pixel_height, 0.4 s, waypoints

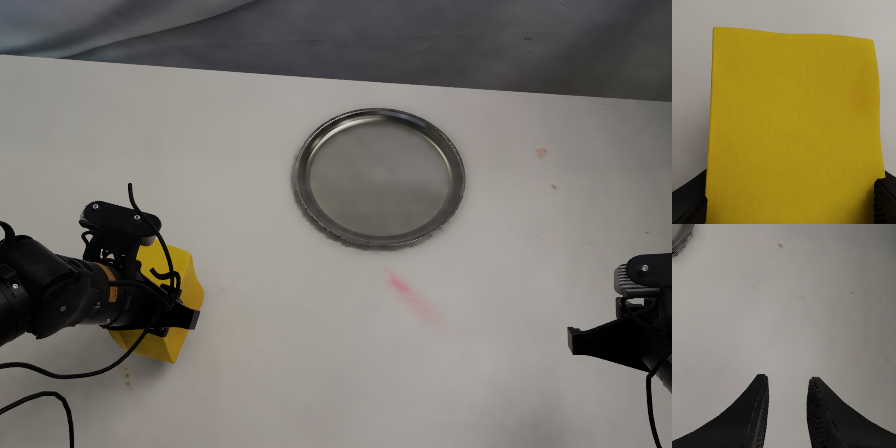R 307 546 233, 15 72 67, 98 -18 -2, 20. L -216 615 272, 9 93 35, 96 2 -30, 56. Camera 734, 0 85 52, 100 0 0

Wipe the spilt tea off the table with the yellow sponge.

R637310187500501500501 L147304115500500499494
